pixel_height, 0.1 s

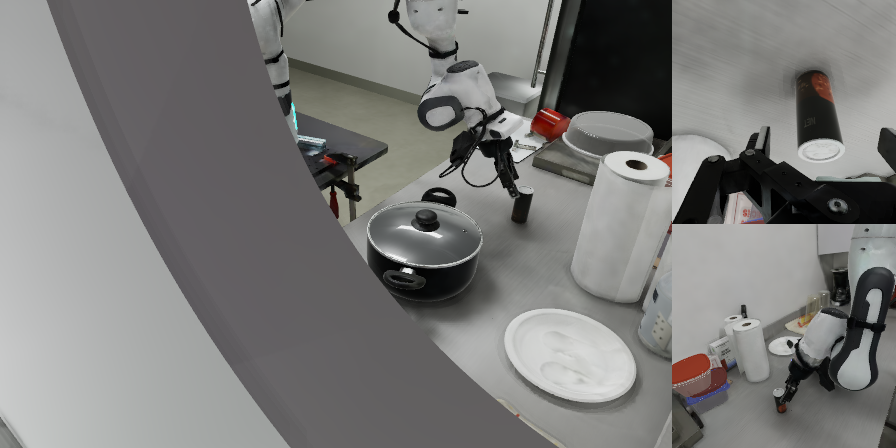R 446 691 1191, 48 87 -12, 25 0 97, 87. Camera 781, 0 56 83, 100 0 0

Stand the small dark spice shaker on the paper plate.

R523200060500498499501
